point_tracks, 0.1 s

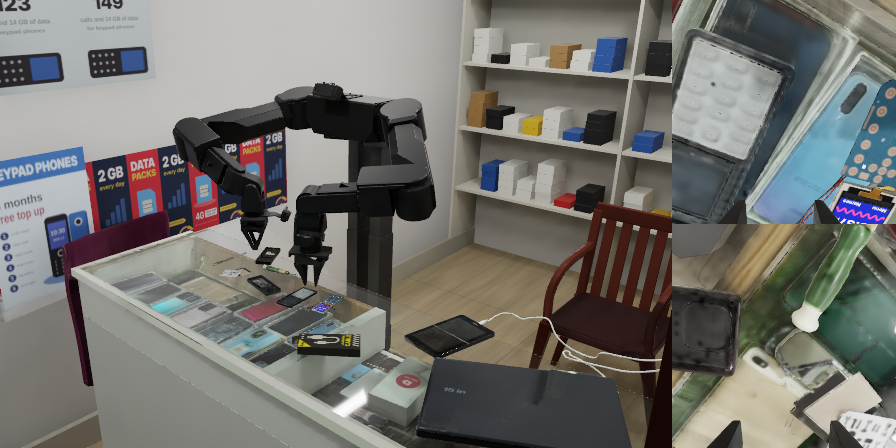R -233 58 1870, 1 94 33, -4 33 -94, 34. L -66 149 1681, -1 93 36, 97 9 -20, 25. Base. Camera 772, 0 -94 -34
0: (253.7, 204.5, 1.831)
1: (257.2, 240.7, 1.896)
2: (254.4, 247.3, 1.845)
10: (310.6, 238.7, 1.637)
11: (319.1, 282.1, 1.676)
12: (302.4, 280.2, 1.685)
base: (0.000, 0.000, 0.000)

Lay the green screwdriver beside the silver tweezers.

0: (262.1, 208.7, 1.813)
1: (267.2, 244.8, 1.879)
2: (259.1, 251.5, 1.830)
10: (324.2, 239.5, 1.624)
11: (330.9, 285.0, 1.653)
12: (315.7, 281.1, 1.674)
